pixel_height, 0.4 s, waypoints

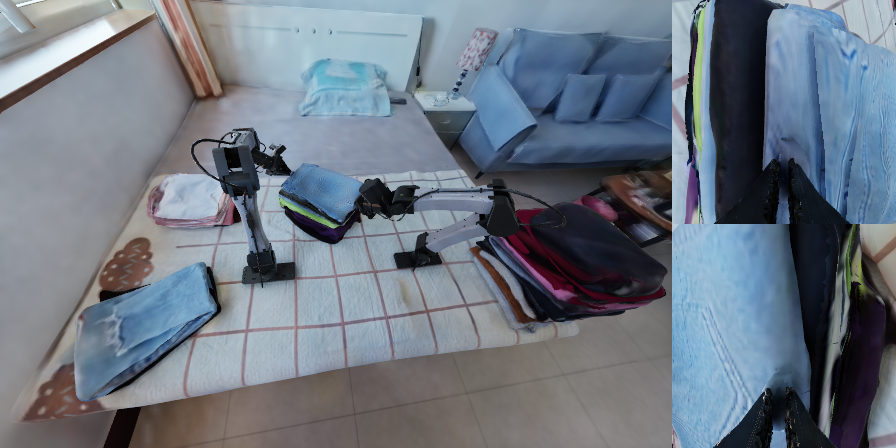R 124 604 507, -38 69 62, 65 68 -35, 10. L -177 601 670, 77 62 12, 62 -70 -35, 8. Camera 758, 5 83 55, 100 -6 0

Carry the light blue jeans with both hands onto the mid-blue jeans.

R354203153500499503496 L292176149493502497497
